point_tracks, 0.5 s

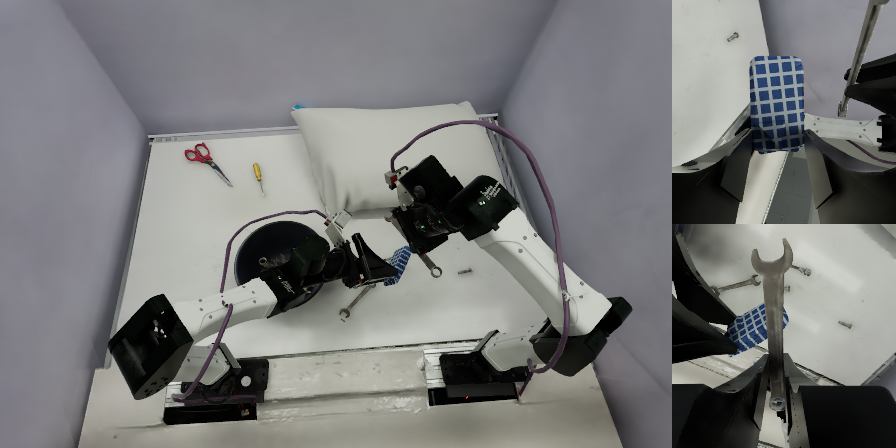R 163 40 780, -21 15 97, 83 -49 26, 14. L 107 104 827, 91 -17 38, 30 -35 -89, 51. Camera 969, -1 -47 -88
0: (444.0, 237.0, 0.664)
1: (408.9, 247.9, 0.775)
2: (421.9, 239.4, 0.784)
10: (334.9, 284.2, 0.781)
11: (392.1, 267.5, 0.795)
12: (378.4, 275.3, 0.858)

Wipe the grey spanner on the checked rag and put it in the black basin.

0: (443.9, 237.0, 0.664)
1: (411.6, 246.0, 0.777)
2: (419.1, 241.1, 0.782)
10: (306.3, 280.5, 0.786)
11: (355.4, 255.7, 0.826)
12: (350.5, 260.2, 0.853)
